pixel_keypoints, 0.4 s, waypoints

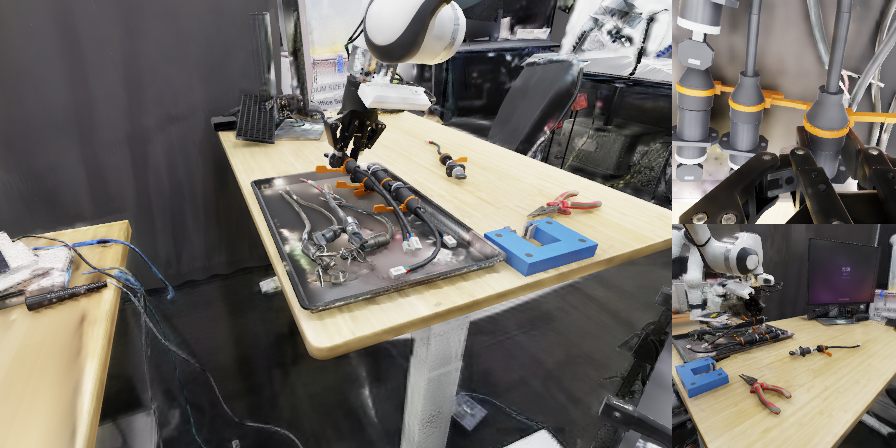R 21 -129 772, -22 81 54, -85 12 -52, 29. Camera 346, -3 -88 -48

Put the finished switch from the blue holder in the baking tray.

R524341529514422518506423538
